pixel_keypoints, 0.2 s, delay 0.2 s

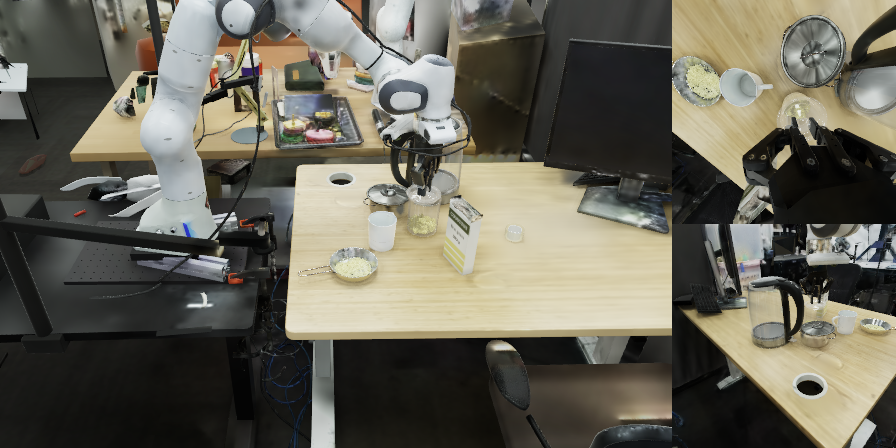R 231 -92 1480, 0 82 57, 55 -48 69, 27. Camera 899, 0 -82 -57

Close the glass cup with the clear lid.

R593395507588458513591452500
